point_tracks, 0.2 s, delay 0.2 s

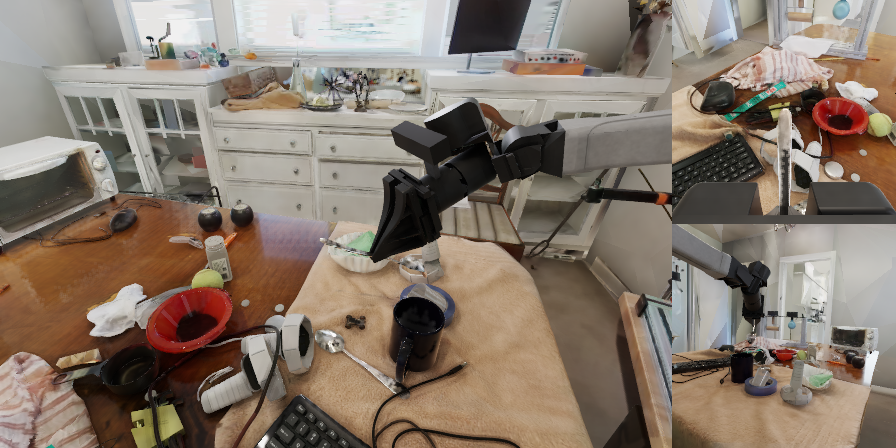R 62 45 476, -85 52 -7, -35 -46 81, 6. Camera 489, 0 -86 -51
0: (446.0, 212.4, 0.485)
1: (382.4, 259.4, 0.466)
2: (374.3, 249.8, 0.487)

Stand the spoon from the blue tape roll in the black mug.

0: (458.5, 221.1, 0.477)
1: (408.5, 270.4, 0.422)
2: (397.0, 261.8, 0.434)
